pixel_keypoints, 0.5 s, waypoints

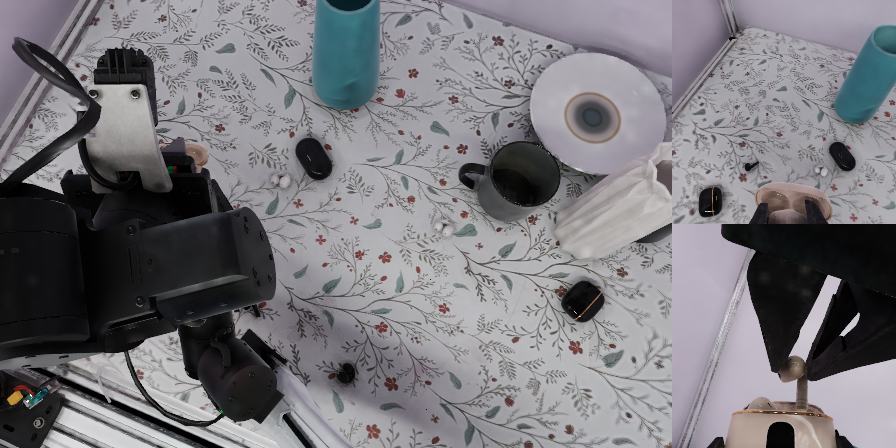R -143 -29 522, -6 -93 -36, 96 4 -26, 54. L -145 -61 474, -4 -62 79, 100 -2 3, 18. Camera 757, 0 -27 -96

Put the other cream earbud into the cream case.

R368620506317454507381455509 L275537514349400504312397511
